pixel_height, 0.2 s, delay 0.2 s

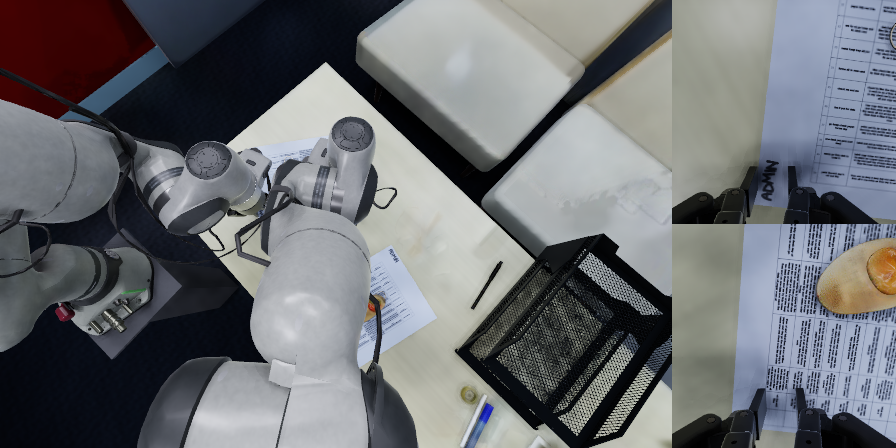R 31 837 248, 0 100 2, -29 -2 96, 28. L -198 838 196, 3 100 1, 95 -3 30, 29. Camera 852, 0 98 19, 100 0 0

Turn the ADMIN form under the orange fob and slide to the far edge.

R345183012499487500499 L263211013500488500499
